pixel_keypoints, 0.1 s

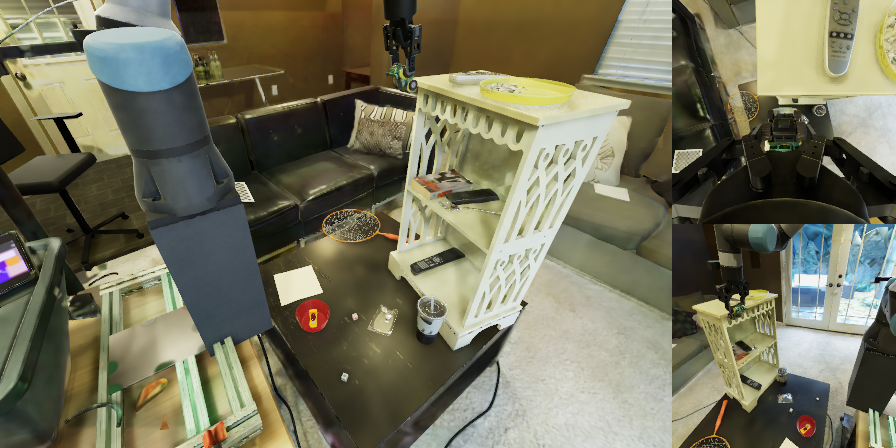R 172 -407 774, 18 75 63, 37 54 -76, 62. Camera 907, -3 -81 -58

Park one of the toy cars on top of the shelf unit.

R569183506566264487575268526
